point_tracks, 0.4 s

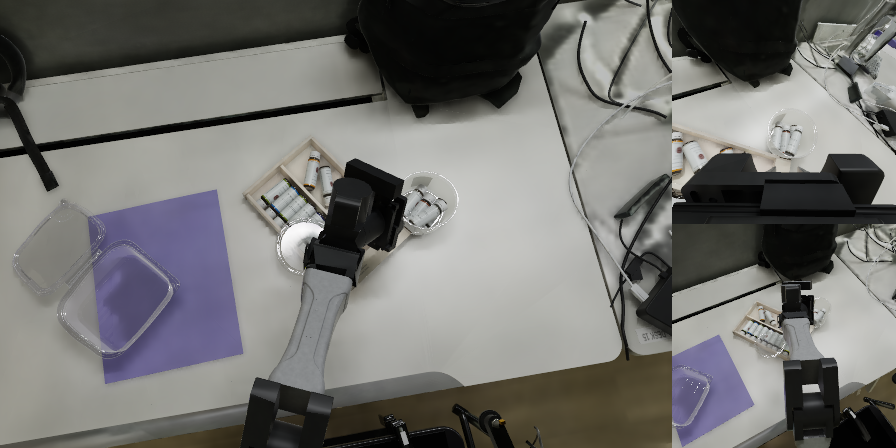R 100 -1 1022, 58 -36 73, 80 42 -42, 32. Camera 1089, 0 -28 -96
0: (354.9, 250.1, 0.934)
1: (379.8, 217.3, 1.033)
2: (404.6, 229.6, 1.011)

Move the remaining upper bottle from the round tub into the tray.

0: (355.7, 251.3, 0.931)
1: (381.3, 218.7, 1.030)
2: (406.3, 231.6, 1.007)
